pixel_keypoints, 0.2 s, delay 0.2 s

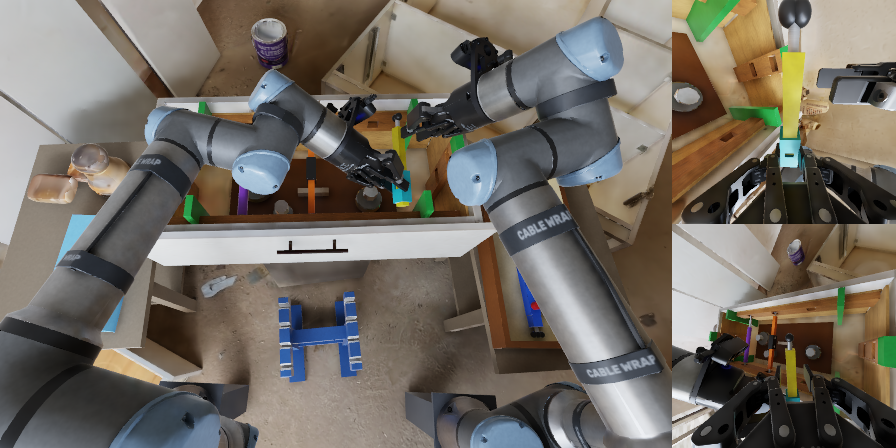R 152 -178 675, -53 11 84, 85 4 53, 39. L 126 -76 697, 77 44 46, 56 -10 -82, 28. Camera 1476, 2 -37 -93

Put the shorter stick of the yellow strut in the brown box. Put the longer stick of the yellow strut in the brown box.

R620336523561366523581373517 L518397500565442517559445484
